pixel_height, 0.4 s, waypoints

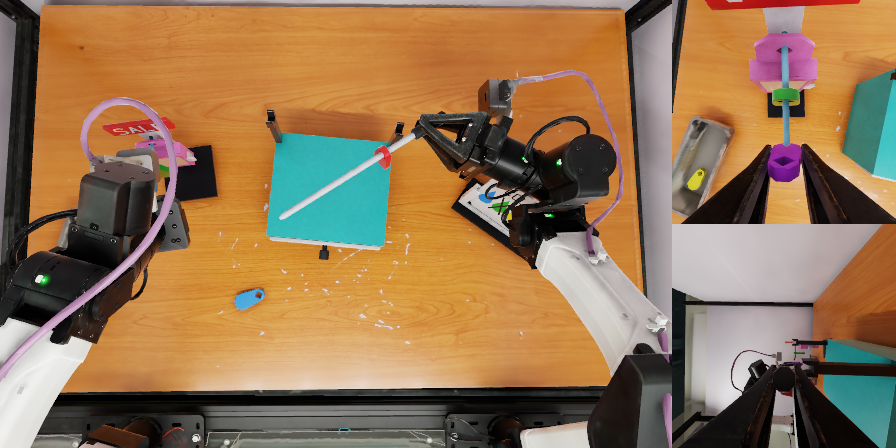R 131 541 176, -91 0 41, 0 100 -1, 14. L -240 605 73, -8 90 43, 99 2 14, 28. Camera 755, 2 100 8, 100 -2 0

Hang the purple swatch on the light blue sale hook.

R428126215500500500486 L162203156500500500494
